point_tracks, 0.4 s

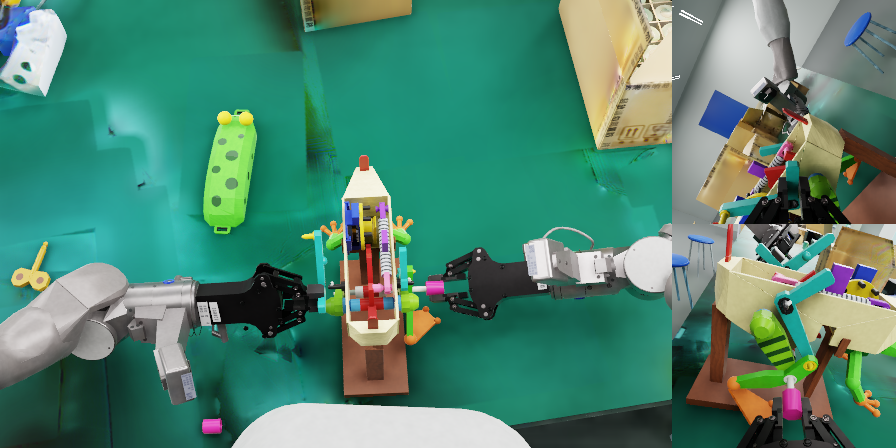R 131 83 1005, -95 13 28, -5 -96 26, 17. L -22 86 909, 100 -6 -3, 7 87 50, 10. Camera 1010, -6 -48 -88
0: (533.7, 278.6, 0.972)
1: (439.4, 302.8, 1.000)
2: (437.0, 274.7, 1.010)
10: (214.3, 303.8, 0.913)
11: (317.8, 308.6, 0.917)
12: (315.7, 287.3, 0.902)

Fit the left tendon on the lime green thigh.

0: (533.6, 278.4, 0.972)
1: (438.8, 296.4, 1.002)
2: (437.4, 280.9, 1.007)
10: (219.8, 303.1, 0.914)
11: (322.8, 305.1, 0.915)
12: (321.5, 291.1, 0.905)
